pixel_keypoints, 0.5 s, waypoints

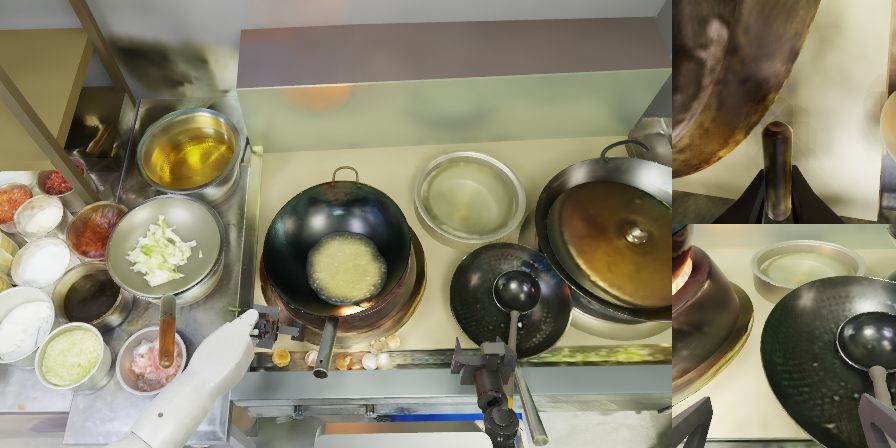R 323 269 1224, 0 -64 77, 100 -2 -1, 89. L -175 271 1402, 4 23 97, -15 96 -22, 16. Camera 1372, -2 -50 -87

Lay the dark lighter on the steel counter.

R652746501 L422658482429664486431648483
